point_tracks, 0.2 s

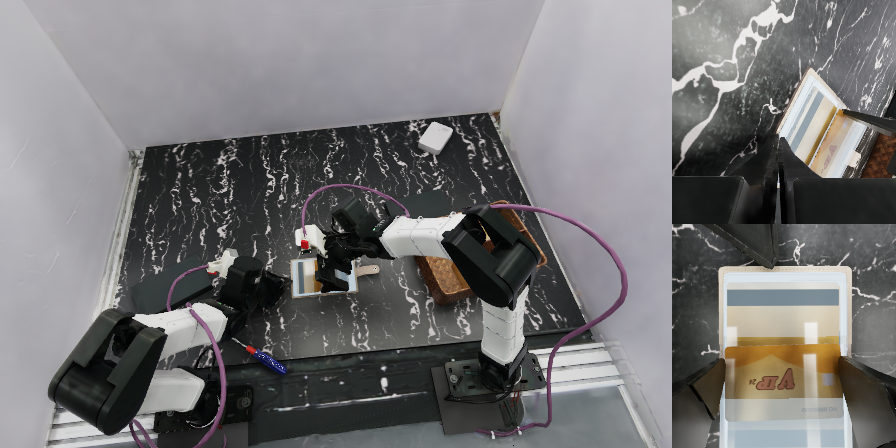R -36 115 948, -74 43 52, -11 -84 53, 85. L -124 136 947, 23 -25 94, 47 -82 -33, 0. Camera 891, -2 -54 -84
0: (359.5, 252.1, 0.886)
1: (323.4, 291.8, 0.920)
2: (319.3, 252.7, 0.976)
10: (264.7, 302.2, 0.835)
11: (286.6, 277.3, 0.944)
12: (283.1, 283.7, 0.951)

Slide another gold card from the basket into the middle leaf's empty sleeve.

0: (359.5, 252.1, 0.886)
1: (323.3, 291.0, 0.921)
2: (319.4, 253.4, 0.975)
10: (268.7, 298.3, 0.841)
11: (290.1, 272.9, 0.949)
12: (286.6, 279.2, 0.956)
